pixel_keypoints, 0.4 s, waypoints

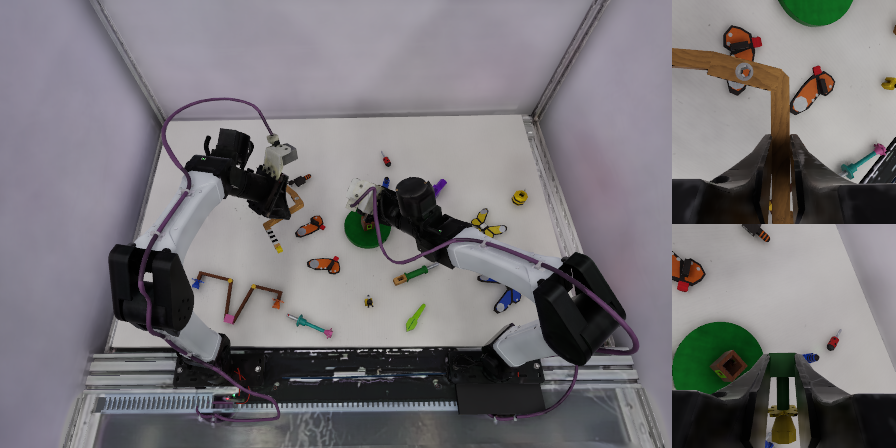R 79 -61 938, -62 -39 68, 40 -90 -15, 19. L -118 -29 939, 65 16 75, 64 42 -64, 12. Camera 968, -3 -48 -88

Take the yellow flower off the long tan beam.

R575472544543445545548435549 L397478514437482533431477520
